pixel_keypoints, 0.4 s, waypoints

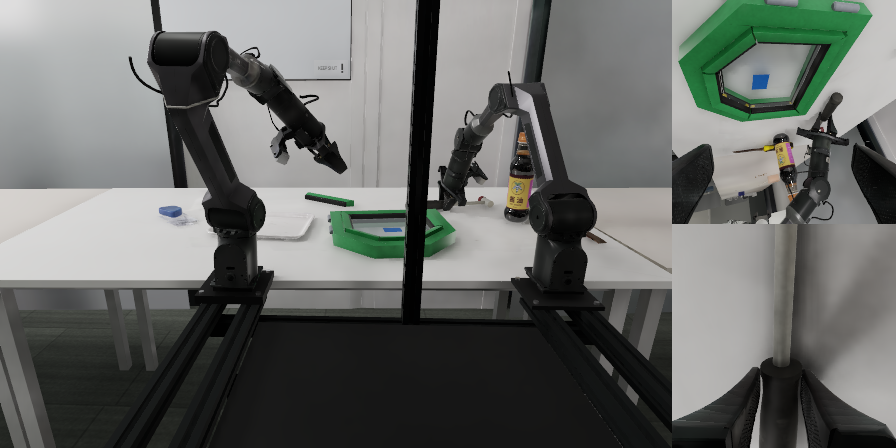R 330 -63 1315, -11 72 68, 19 69 -70, 29. L -6 -149 981, 60 57 56, -26 -52 82, 99. Camera 386, -1 -95 -32

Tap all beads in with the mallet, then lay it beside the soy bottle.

R619385482607425485612431504 L463346500491386503504420498
